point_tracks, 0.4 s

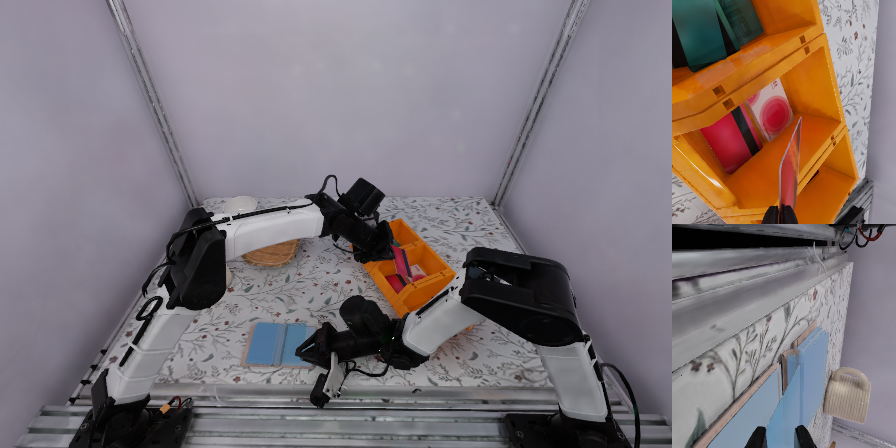R -73 288 651, -88 33 34, -47 -70 -54, 14. L 136 76 728, 67 44 60, 74 -47 -48, 1. Camera 666, -1 -77 -64
0: (351.6, 343.8, 0.610)
1: (306.9, 357.4, 0.660)
2: (298.7, 350.2, 0.642)
10: (360.9, 234.6, 0.656)
11: (394.4, 253.0, 0.723)
12: (387.5, 256.5, 0.733)

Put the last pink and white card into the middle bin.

0: (352.4, 341.6, 0.602)
1: (307.2, 355.5, 0.652)
2: (299.0, 348.6, 0.634)
10: (363.0, 238.6, 0.663)
11: (393.7, 256.2, 0.736)
12: (386.9, 259.5, 0.744)
